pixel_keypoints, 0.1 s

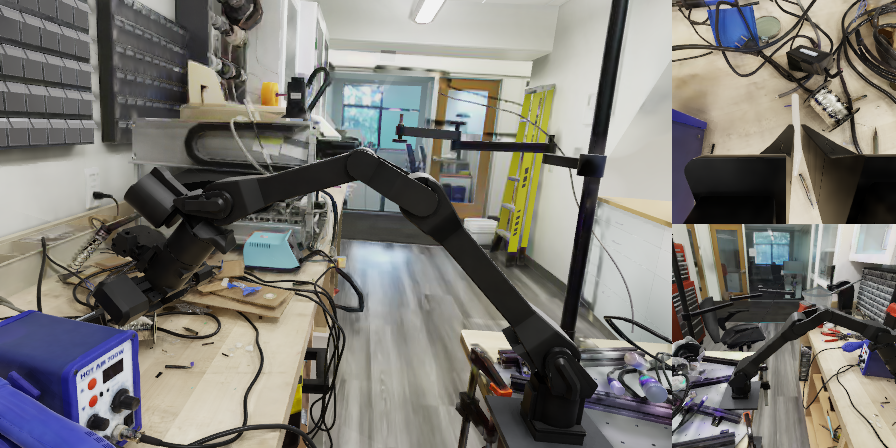R -301 133 680, -65 67 37, 34 -19 92, 4. Camera 381, 6 -98 -21

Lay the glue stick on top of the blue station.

R344502459292590451301583447
